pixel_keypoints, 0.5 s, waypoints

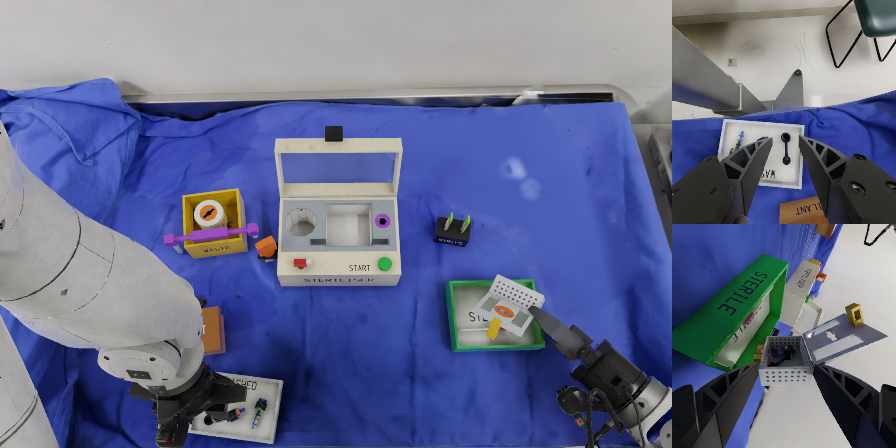R 308 131 740, -65 -62 44, -39 -23 -89, 60. L -193 278 709, 1 67 75, -100 -2 3, 42. Camera 825, 0 -37 -93

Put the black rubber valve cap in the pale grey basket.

R763736511698639475692649529 L347734500347786500386788500
